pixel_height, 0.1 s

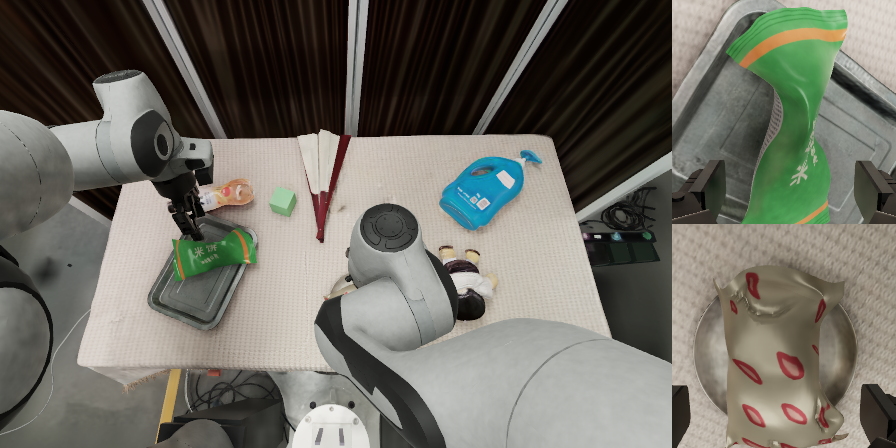R 62 719 164, 0 100 0, 47 0 -89, 85. L -301 717 306, 9 94 -34, 22 -35 -91, 66. Camera 842, 0 92 39, 100 0 0

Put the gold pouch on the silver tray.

R367288123500500500500 L199225123500500500501
